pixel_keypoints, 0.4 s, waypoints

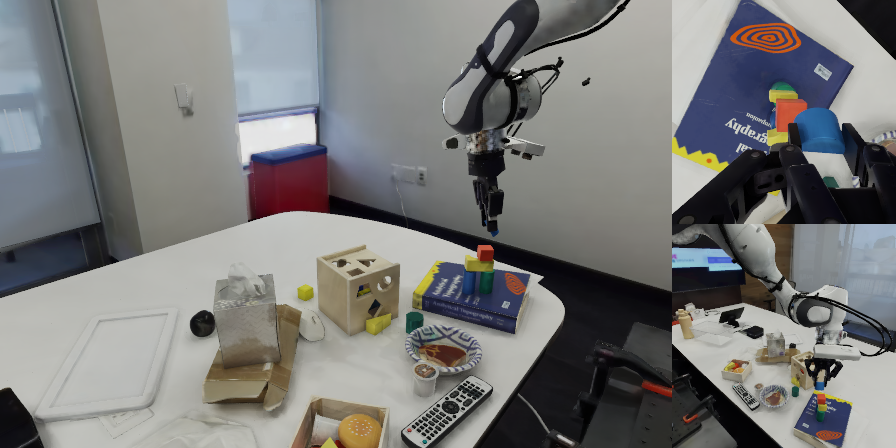R 341 -1 1006, 16 94 29, -2 30 -96, 35. Camera 599, -2 -93 -36

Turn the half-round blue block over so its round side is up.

R624435522648499498650503531
